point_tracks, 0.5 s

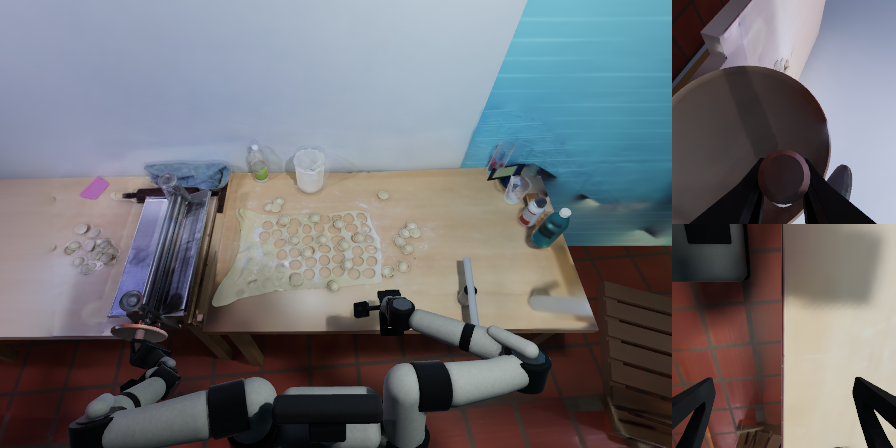R 161 293 1166, 0 51 86, -2 -86 51, 89. L -587 353 1110, -78 -31 55, -36 -50 -79, 23. Camera 1270, 0 -55 -84
0: (392.8, 305.9, 1.063)
1: (389.4, 336.3, 1.138)
2: (386.4, 301.5, 1.194)
10: (158.0, 364.2, 1.044)
11: (131.3, 341.6, 1.093)
12: (142.6, 345.3, 1.127)

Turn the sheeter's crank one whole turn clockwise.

0: (393.1, 305.0, 1.063)
1: (389.7, 335.5, 1.138)
2: (386.7, 300.8, 1.194)
10: (170.5, 367.2, 1.076)
11: (141.8, 343.5, 1.111)
12: (145.2, 345.4, 1.127)
